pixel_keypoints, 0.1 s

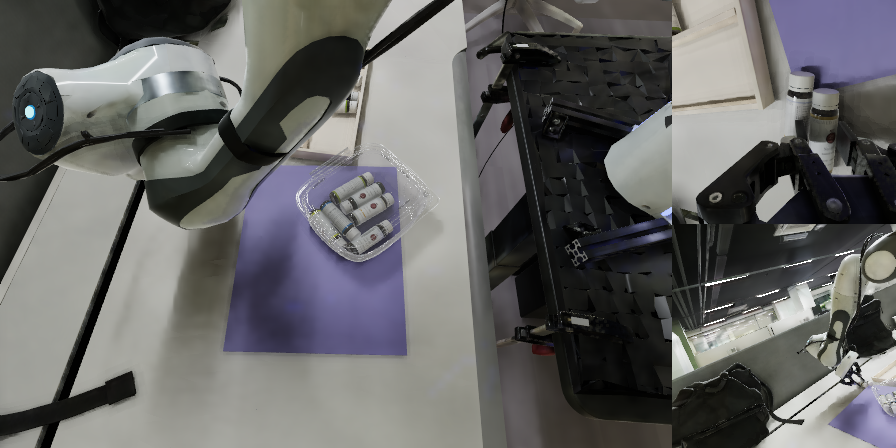R -186 -98 658, 21 -1 98, -33 94 8, 32. Camera 566, 0 -45 -89

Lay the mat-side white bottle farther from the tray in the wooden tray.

R352400507396400508387438505
